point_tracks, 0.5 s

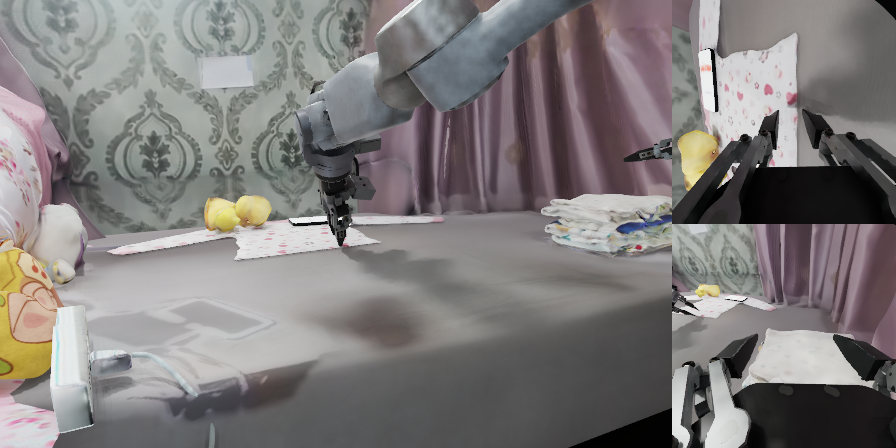R 603 -131 1025, -53 14 84, 83 -13 55, 98. L 3 26 1069, 5 71 70, 36 64 -67, 34. Camera 263, -1 -98 -20
0: (705.1, 142.1, 0.925)
1: (621.8, 160.4, 0.993)
2: (651.7, 157.1, 1.058)
10: (334.3, 193.3, 0.985)
11: (342.1, 245.2, 1.051)
12: (332.7, 227.9, 1.087)

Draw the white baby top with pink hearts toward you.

10: (332.5, 198.5, 0.992)
11: (337.5, 244.4, 1.069)
12: (334.0, 238.1, 1.083)
